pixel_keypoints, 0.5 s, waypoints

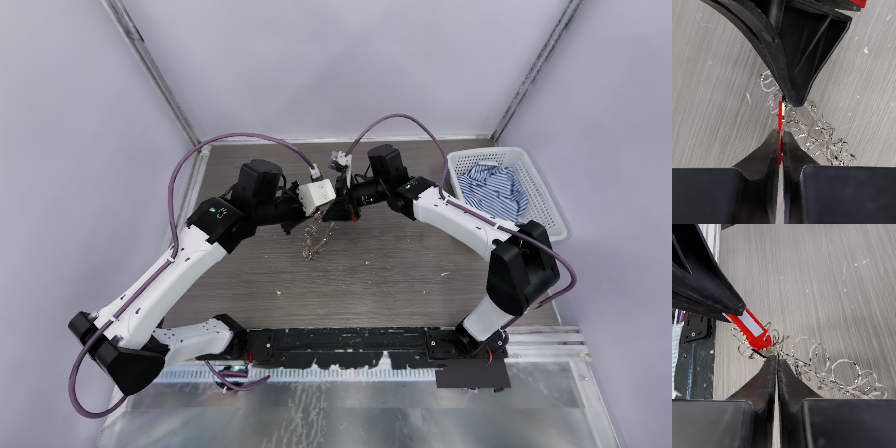R -25 -21 747, -94 21 27, 9 -61 79, 2. L -60 -26 703, 67 -10 73, 36 91 -20, 3. Camera 856, -3 -49 -87

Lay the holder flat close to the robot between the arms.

R539479537491488502491485498 L433472473472484491470475492
